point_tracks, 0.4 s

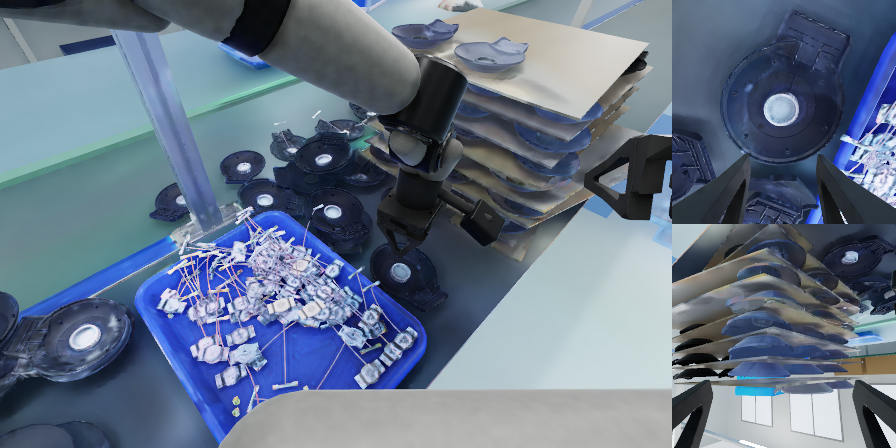R 301 -43 329, -5 -11 99, -100 0 -5, 89. L 105 26 501, -1 70 72, -56 59 -58, 42. Base. Camera 466, 0 -70 -72
0: (821.2, 176.8, 0.210)
1: (691.5, 180.9, 0.332)
2: (586.8, 179.8, 0.326)
10: (420.8, 177.7, 0.415)
11: (396.3, 254.3, 0.483)
12: (414.2, 228.7, 0.519)
base: (0.000, 0.000, 0.000)

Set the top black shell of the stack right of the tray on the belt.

10: (419.5, 197.3, 0.435)
11: (401.1, 270.7, 0.500)
12: (408.7, 241.0, 0.542)
